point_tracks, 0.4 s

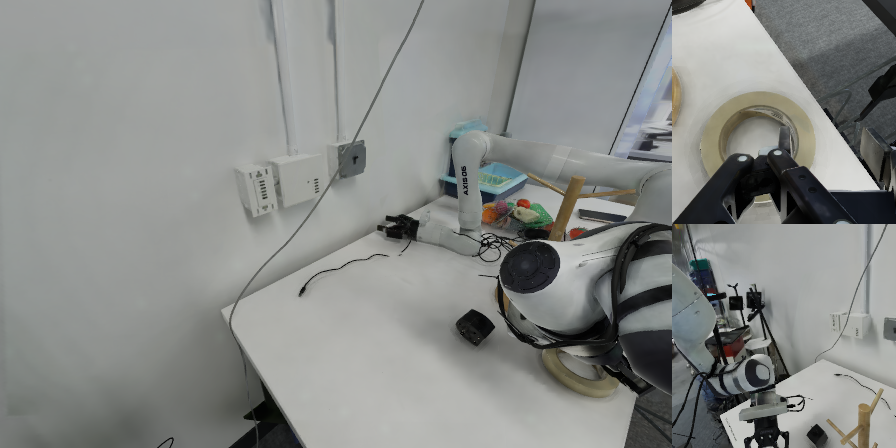R 475 243 467, 72 56 41, 16 44 -88, 55. Camera 553, -5 -88 -48
0: (589.7, 338.5, 0.418)
1: (591.6, 347.3, 0.501)
2: (638.1, 387.2, 0.434)

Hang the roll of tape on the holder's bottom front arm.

0: (586.7, 345.2, 0.428)
1: (587.4, 349.6, 0.513)
2: (633.1, 389.5, 0.447)
